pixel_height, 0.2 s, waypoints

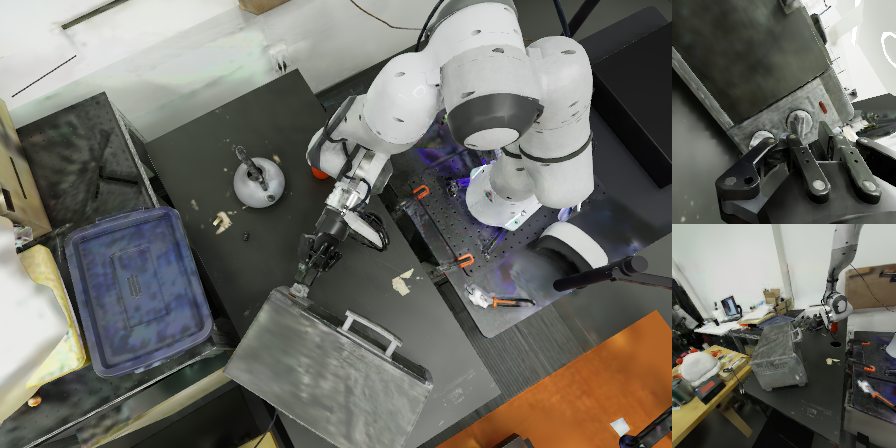R -67 1036 153, -48 18 -86, -55 -83 13, 30. Camera 1187, 0 97 26, 100 0 0

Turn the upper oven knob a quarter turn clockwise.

R302284143502502498501
